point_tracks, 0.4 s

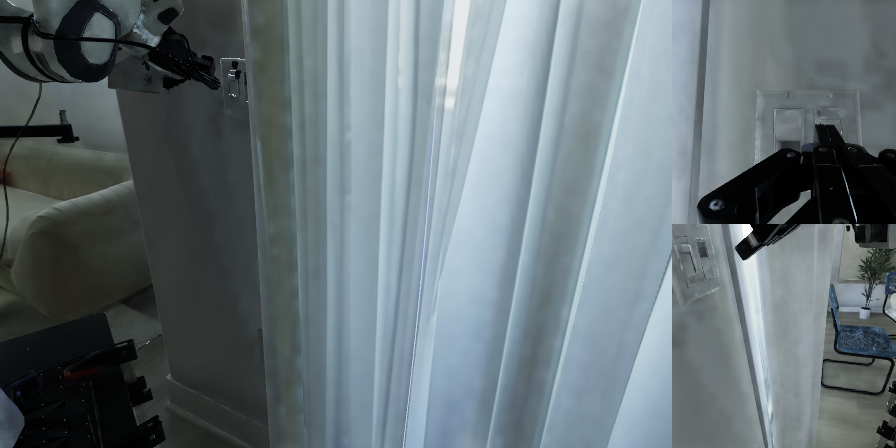R -253 -290 858, 40 20 89, -87 -21 44, 0. Camera 500, -1 -92 -39
0: (167.8, 49.3, 0.751)
1: (216.1, 82.9, 0.854)
2: (208.8, 82.3, 0.863)

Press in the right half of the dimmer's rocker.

0: (169.4, 46.8, 0.754)
1: (217.4, 80.2, 0.857)
2: (209.9, 79.8, 0.866)
